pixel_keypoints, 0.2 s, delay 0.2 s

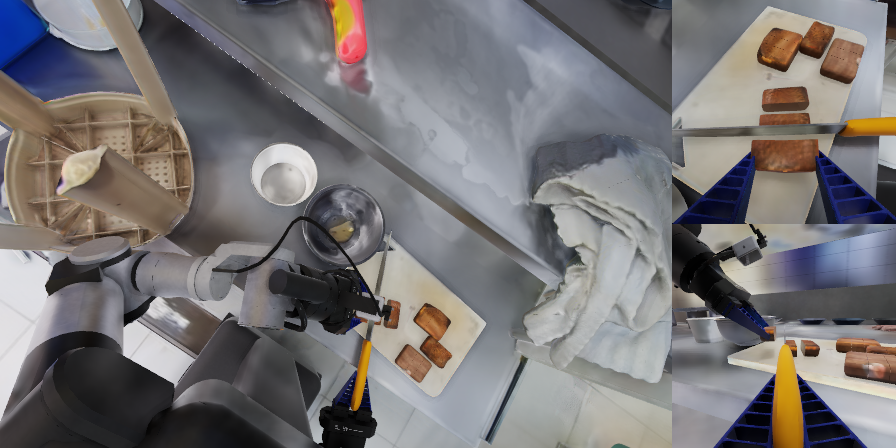R 52 328 702, 26 -97 0, 96 26 13, 19. L 59 178 702, 61 32 73, -24 95 -21, 55. Camera 760, 18 -17 -97

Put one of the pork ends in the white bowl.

R510808500519726502529729498 L491610481523647484530600483
